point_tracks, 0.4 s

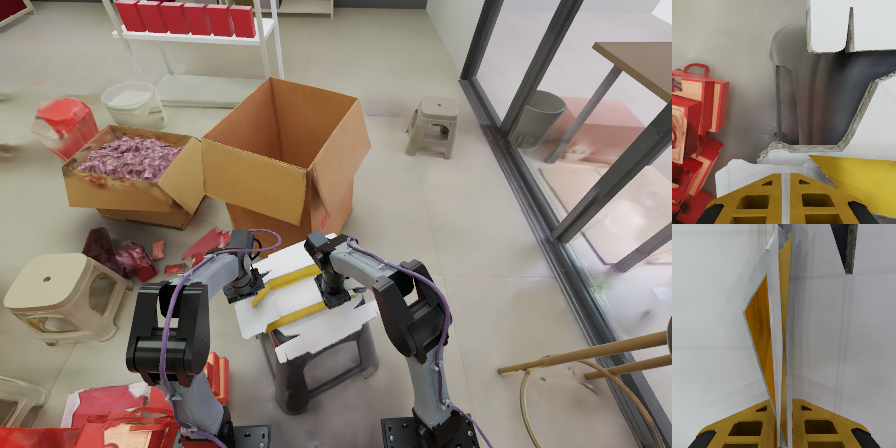R -13 217 879, -5 65 75, 39 71 -59, 3. L -254 197 895, -11 48 87, 91 -31 28, 0. Camera 1345, 2 -63 -77
0: (333.4, 278.9, 0.788)
1: (329.8, 297.6, 0.886)
2: (333.0, 304.6, 0.872)
10: (240.5, 279.1, 0.790)
11: (250.6, 291.4, 0.898)
12: (243.7, 294.0, 0.892)

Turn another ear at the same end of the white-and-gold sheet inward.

0: (333.4, 278.8, 0.788)
1: (330.0, 298.1, 0.885)
2: (332.8, 304.2, 0.873)
10: (249.4, 287.5, 0.756)
11: (258.4, 297.8, 0.866)
12: (251.3, 300.6, 0.860)
